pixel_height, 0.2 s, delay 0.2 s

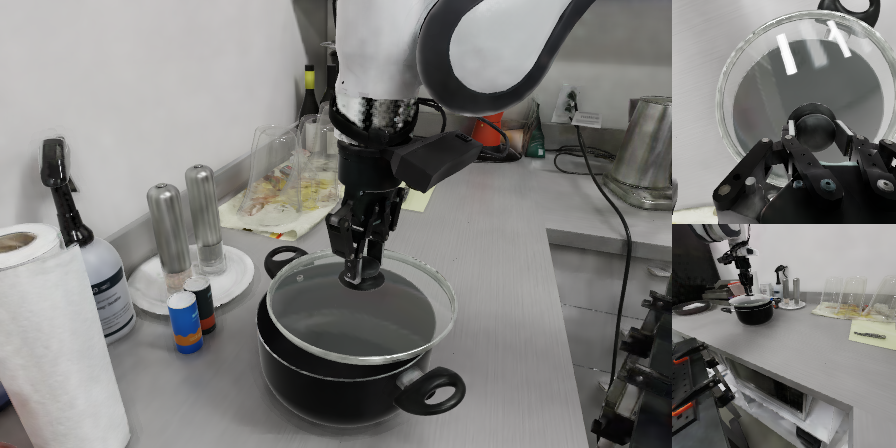R 40 303 458, -1 100 -3, -61 -3 -79, 46. Camera 485, 1 47 88, 100 -1 0

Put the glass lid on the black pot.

R352255194504503500459
